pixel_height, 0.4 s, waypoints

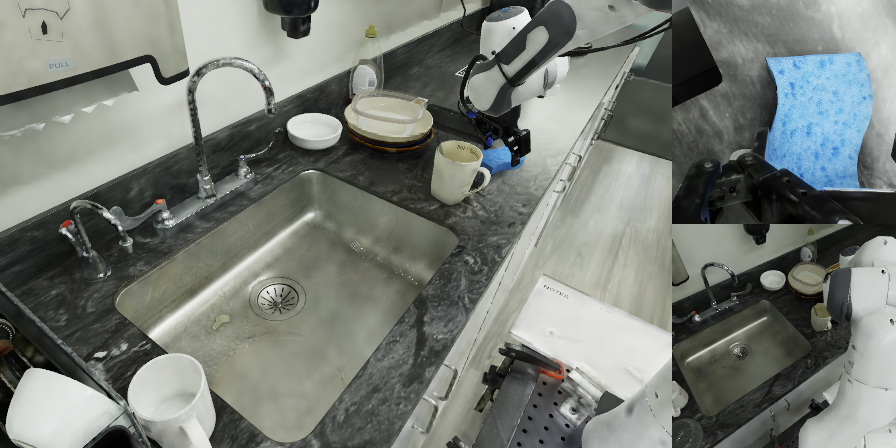R 424 516 896, 30 95 12, 46 -3 -89, 87. Camera 542, 3 64 77, 100 -5 0

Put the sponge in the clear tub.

R498160010504501500501
